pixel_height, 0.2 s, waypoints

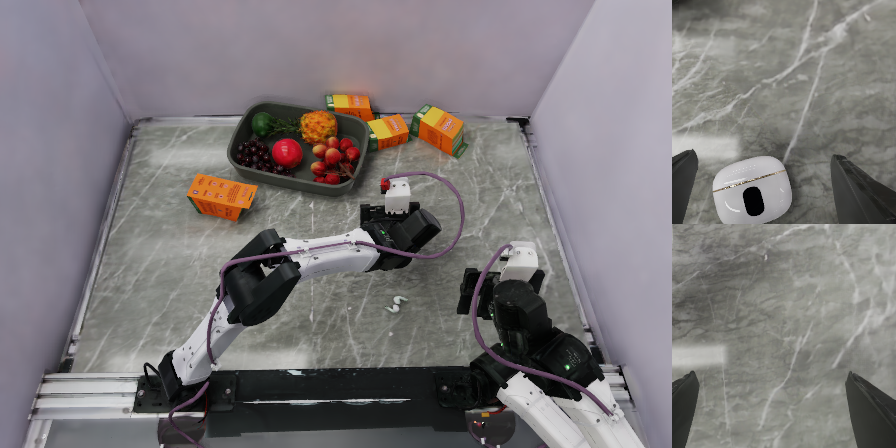R 302 797 359, 3 44 90, 100 -1 -3, 85. L 124 881 551, -3 48 88, 100 -3 5, 75. Camera 961, 1 85 53, 100 -1 0

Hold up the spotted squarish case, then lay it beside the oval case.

R491282191502491502501 L379229074498484506501
